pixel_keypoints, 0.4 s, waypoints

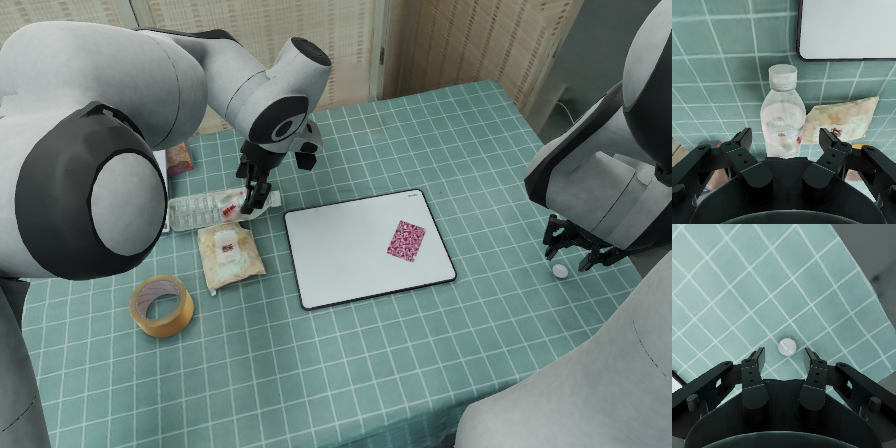R 425 62 869, -2 55 84, 92 35 -20, 50. L -179 -62 921, -44 59 68, 21 80 -56, 85. Camera 803, 1 -56 -83

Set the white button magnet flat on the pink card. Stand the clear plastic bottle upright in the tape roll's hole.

R757509524707551521748572519 L425405526409499526404434526
